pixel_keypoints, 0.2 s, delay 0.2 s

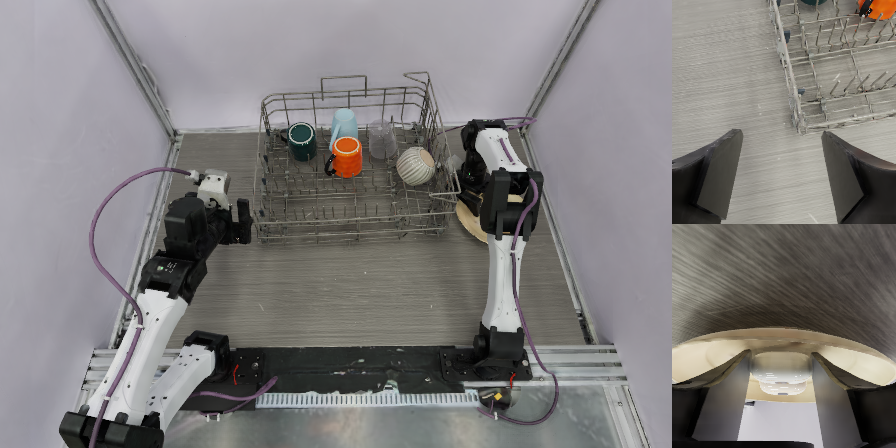R 411 -52 1091, 15 62 77, 71 -61 35, 54. L -229 -17 850, 16 -54 83, 99 13 -11, 70. Camera 941, -3 -51 -86

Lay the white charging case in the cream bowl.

R650427500635486499652459502 L374537500417493500377485500
